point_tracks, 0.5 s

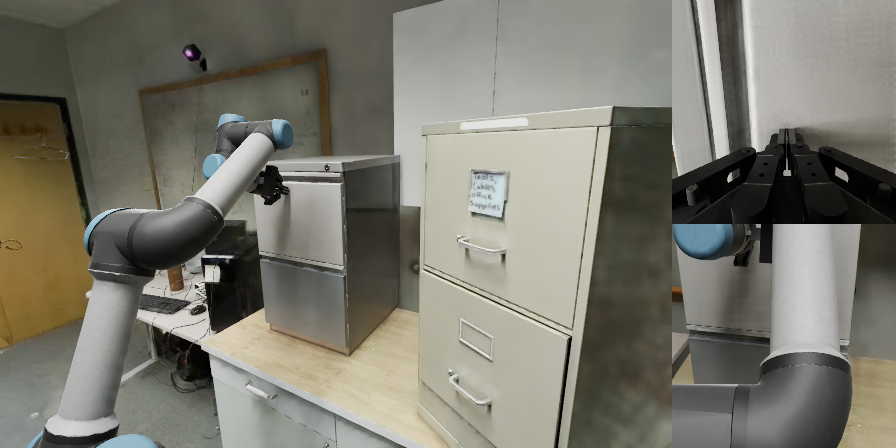R -174 -113 1170, 51 12 85, -14 99 -6, 1. Camera 739, -4 -97 -23
0: (259.1, 182.7, 1.069)
1: (284.6, 187.4, 1.171)
2: (283.7, 193.6, 1.170)

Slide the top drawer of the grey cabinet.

0: (246.8, 171.5, 1.021)
1: (275.6, 171.5, 1.124)
2: (272.8, 190.1, 1.121)
